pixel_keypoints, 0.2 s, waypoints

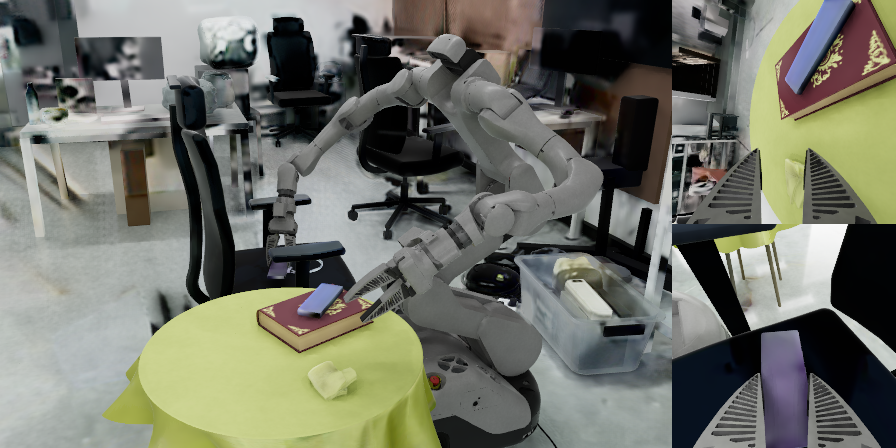R -200 139 2307, -8 96 -28, -99 -4 14, 60. L 48 173 1370, -81 58 4, 51 67 54, 58. Camera 748, 0 -94 -34

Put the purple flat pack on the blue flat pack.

R440494496447543494428542495 L569573500533640501512604499
